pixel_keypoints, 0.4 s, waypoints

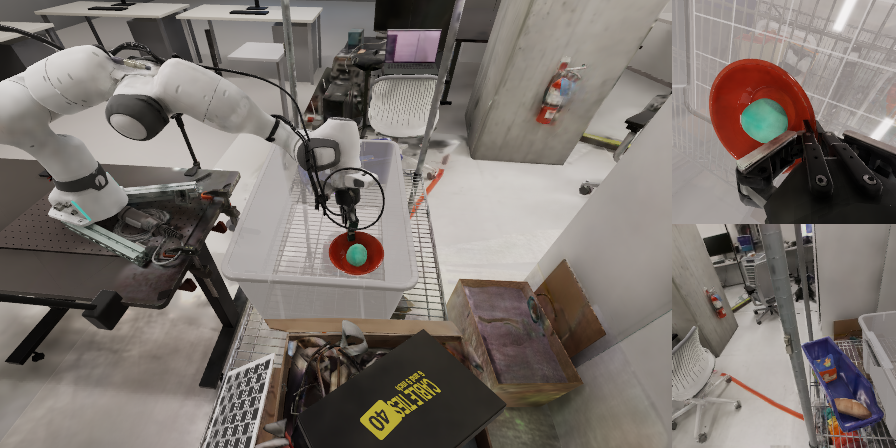R 45 37 908, 8 90 43, -20 -41 89, 7. Camera 720, 0 -70 -71

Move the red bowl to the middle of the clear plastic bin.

R501438490501497493500493485
